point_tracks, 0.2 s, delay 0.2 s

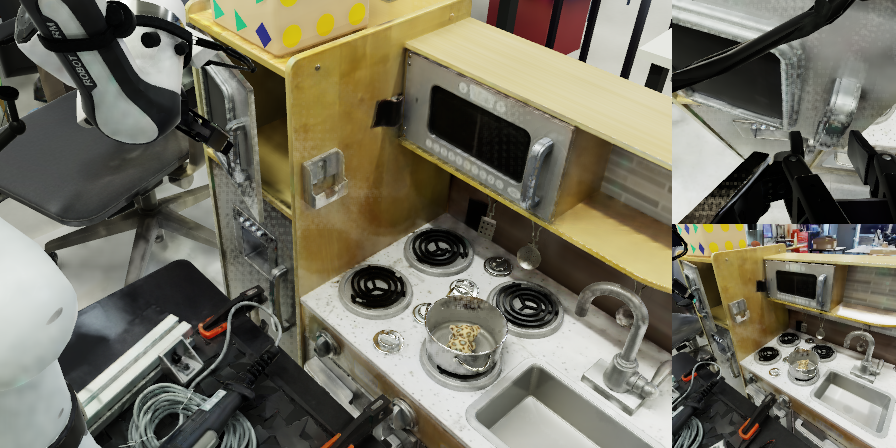R -177 -124 1032, 44 29 85, 72 46 -53, 36. Camera 958, 0 -77 -63
0: (164.0, 106.0, 0.930)
1: (205.2, 133.4, 1.047)
2: (228.7, 148.3, 1.018)

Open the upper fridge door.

0: (158.6, 42.9, 0.859)
1: (202.1, 81.1, 0.972)
2: (210.3, 89.2, 0.964)
